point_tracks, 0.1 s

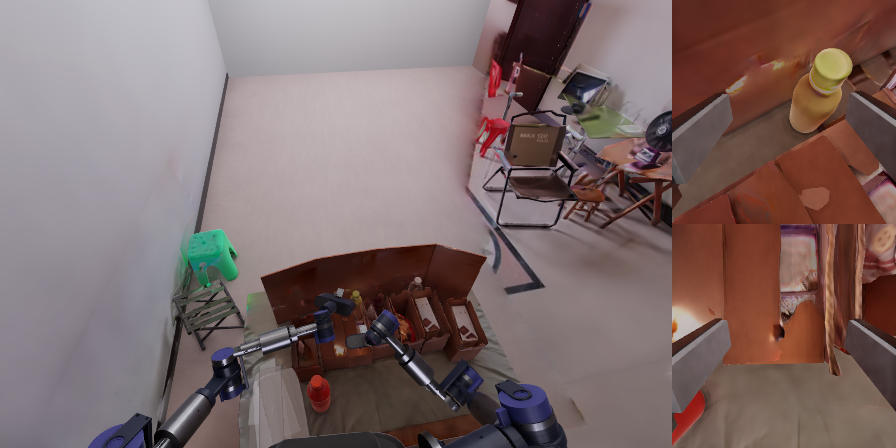R 111 488 1259, -3 39 92, 99 -12 9, 71. L 34 339 1387, 28 4 96, 93 22 -28, 71. Camera 1464, -2 -69 -73
0: (366.2, 340.0, 1.149)
1: (351.9, 342.8, 1.255)
2: (373.4, 339.5, 1.263)
10: (335.9, 303.4, 1.272)
11: (352.7, 300.7, 1.374)
12: (334.0, 294.9, 1.400)

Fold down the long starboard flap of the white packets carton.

0: (366.3, 340.0, 1.150)
1: (352.0, 342.9, 1.256)
2: (373.2, 339.5, 1.265)
10: (336.1, 303.4, 1.273)
11: (352.9, 300.6, 1.375)
12: (334.4, 294.7, 1.401)
